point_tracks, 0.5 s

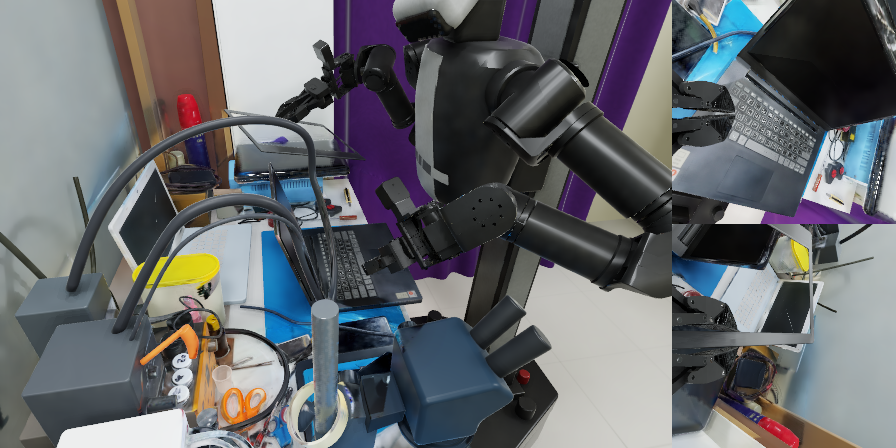R -160 -299 1170, -79 60 -15, -55 -58 61, 20. L 69 98 899, -44 32 83, 77 -34 54, 0. Camera 665, 0 -85 -53
0: (313.6, 96.7, 1.188)
1: (283.5, 122.7, 1.158)
2: (277.0, 116.9, 1.182)
10: (398.5, 253.9, 0.799)
11: (370.6, 266.5, 0.905)
12: (364.0, 270.1, 0.894)

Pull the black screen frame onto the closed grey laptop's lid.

0: (316.7, 97.0, 1.245)
1: (286.7, 122.7, 1.256)
2: (285.7, 120.5, 1.272)
10: (398.5, 253.8, 0.799)
11: (370.6, 266.4, 0.904)
12: (364.0, 270.0, 0.893)
